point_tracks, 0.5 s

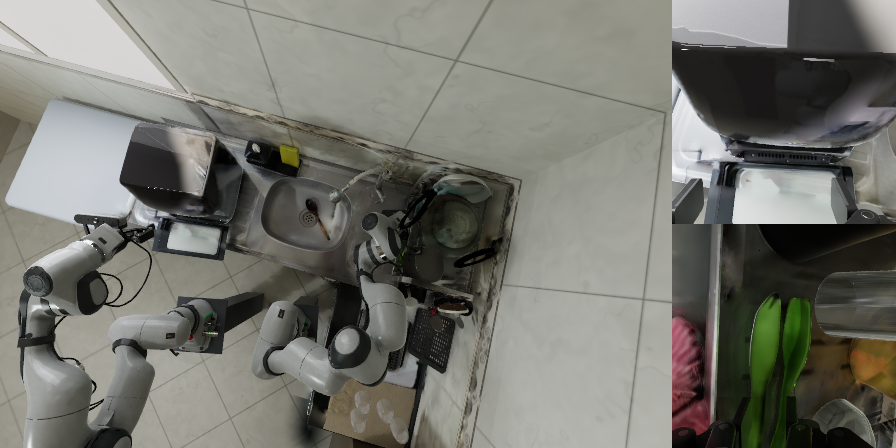R 324 66 1306, 59 21 78, 80 3 -60, 27. L -654 2 970, 3 -37 93, 100 10 1, 89. Camera 1514, 0 -15 -99
0: (396.7, 233.8, 1.212)
1: (403.0, 238.3, 1.320)
2: (413.0, 238.9, 1.292)
10: (113.9, 239.8, 0.859)
11: (156.8, 226.2, 0.971)
12: (124.1, 223.0, 0.970)

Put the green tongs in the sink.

0: (398.6, 231.7, 1.234)
1: (404.8, 236.0, 1.343)
2: (414.5, 236.4, 1.314)
